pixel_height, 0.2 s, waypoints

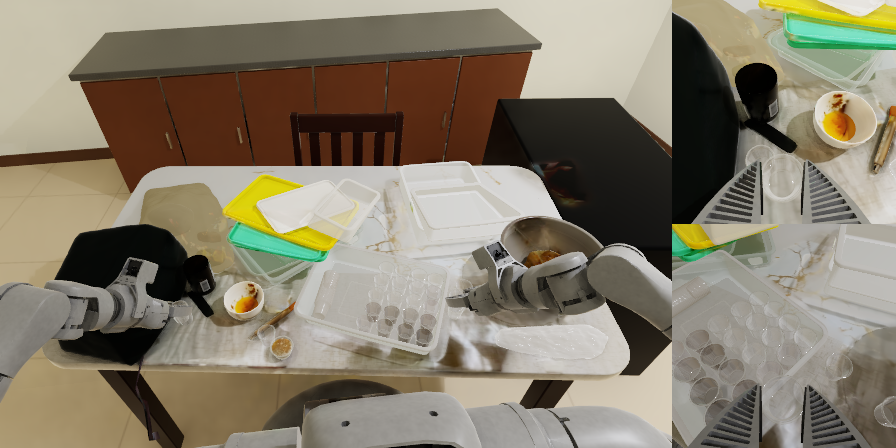R 260 785 591, -26 81 53, 90 0 44, 41. L -390 801 585, 15 81 57, 97 0 -25, 42. Camera 914, -2 68 73, 100 3 0

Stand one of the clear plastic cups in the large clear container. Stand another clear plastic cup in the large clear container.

R459297128500500500499 L187306113500500500498
